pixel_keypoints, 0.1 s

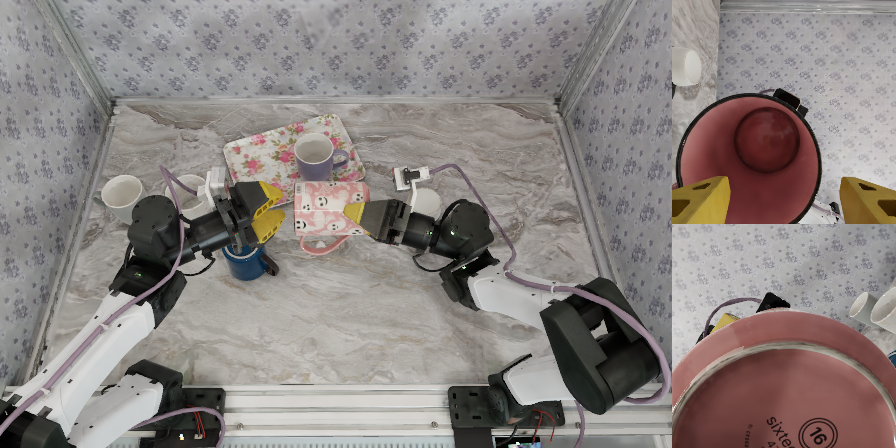R 23 -19 810, -96 -28 1, 0 1 100, 86. L -92 -28 784, 89 -38 25, 1 -53 -85, 52. Camera 958, 0 -50 -87

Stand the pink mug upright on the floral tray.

R585513500515482527513483476 L383499486453432474457470485
